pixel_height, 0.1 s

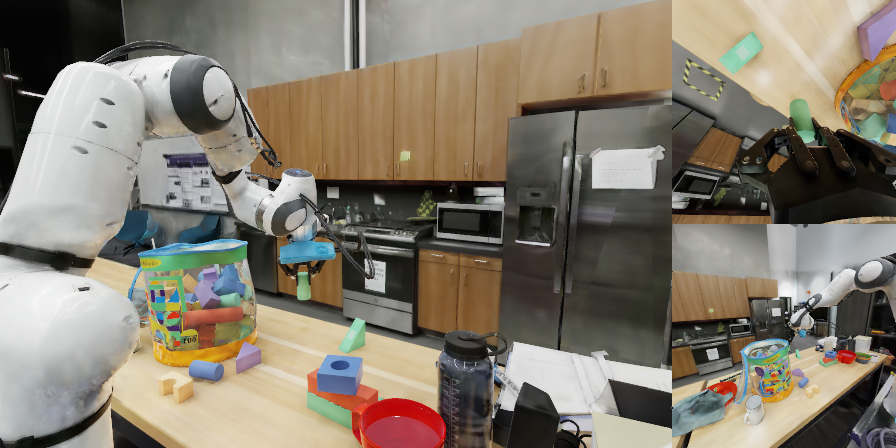R -103 309 1053, -3 91 41, -99 2 -14, 32. Camera 490, 0 14 99, 100 3 0

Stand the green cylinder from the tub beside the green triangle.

R308292147501506503468
